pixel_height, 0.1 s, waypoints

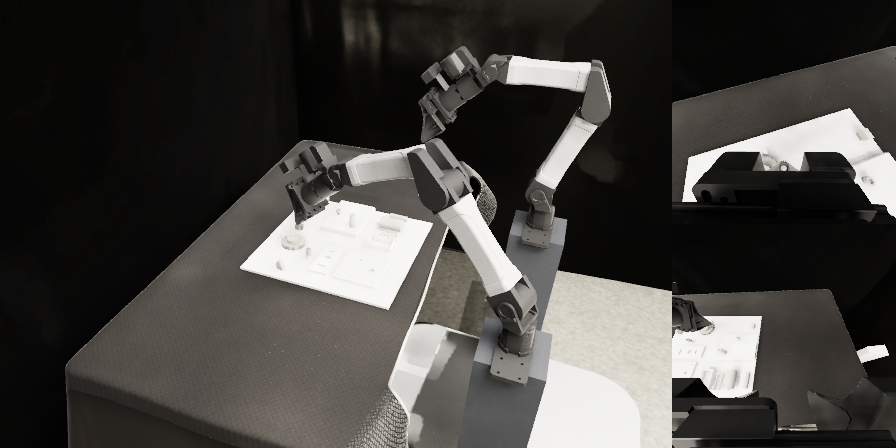R 256 601 1414, -67 68 28, 40 1 92, 74. L -92 760 1219, -57 66 50, 66 0 75, 13. Camera 819, 0 53 85, 100 0 0

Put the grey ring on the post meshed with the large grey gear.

R429134218500500500500 L289211092513496515487
